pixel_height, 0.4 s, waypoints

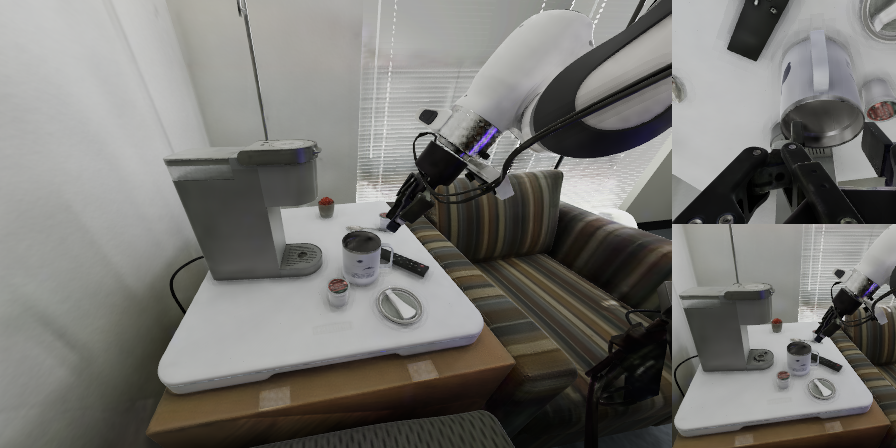R 114 220 388, -49 87 9, -18 0 -98, 47. Camera 375, -1 50 86, 100 2 0

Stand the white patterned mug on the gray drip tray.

R389252072501487505499
